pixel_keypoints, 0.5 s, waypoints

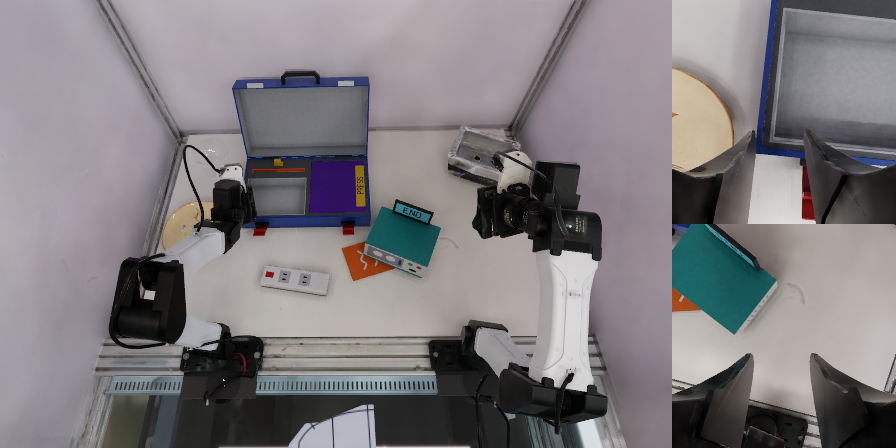R 318 -11 779, -17 -22 96, 96 -23 12, 43. L -260 -44 1042, -9 -41 91, 99 -11 4, 36. Camera 962, -3 -50 -86

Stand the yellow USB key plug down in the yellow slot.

R689513500636499499666486501 L393482512415457509393458512
